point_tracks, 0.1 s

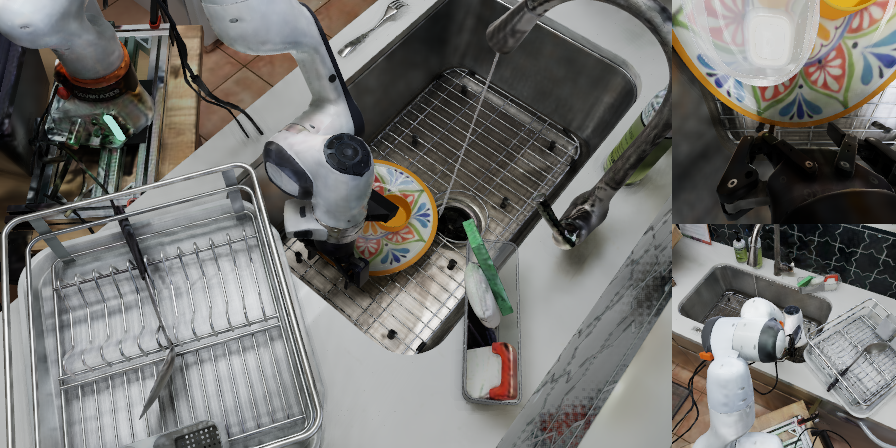R -11 90 1066, -8 55 83, 75 58 -31, 88. Camera 777, 1 -47 -88
0: (334.9, 237.8, 0.966)
1: (309.3, 254.4, 1.083)
2: (351.9, 288.7, 1.049)

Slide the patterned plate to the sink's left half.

0: (340.4, 223.1, 0.975)
1: (318.6, 235.7, 1.097)
2: (358.4, 271.6, 1.062)
